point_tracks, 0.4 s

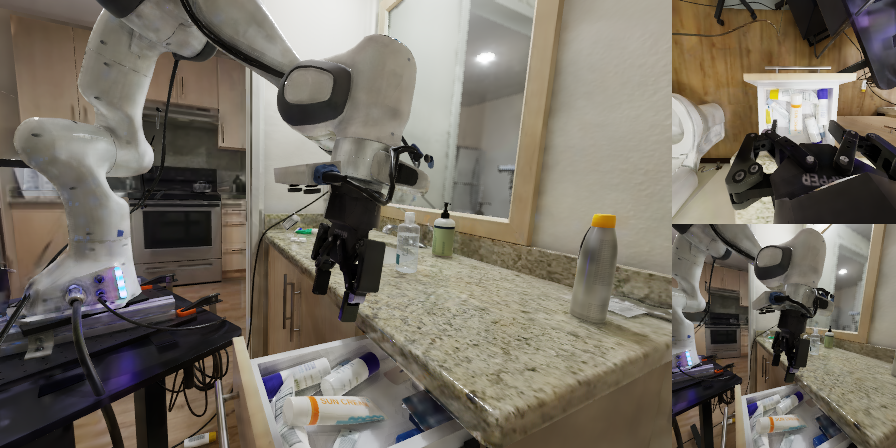R -7 111 390, -22 97 5, -42 -14 90, 88. Camera 229, 4 -99 -14
0: (351.1, 219.8, 0.385)
1: (349.2, 324.9, 0.342)
2: (316.6, 292.8, 0.438)

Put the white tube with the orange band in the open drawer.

0: (340.1, 221.1, 0.388)
1: (335.9, 325.3, 0.345)
2: (305.4, 292.9, 0.441)
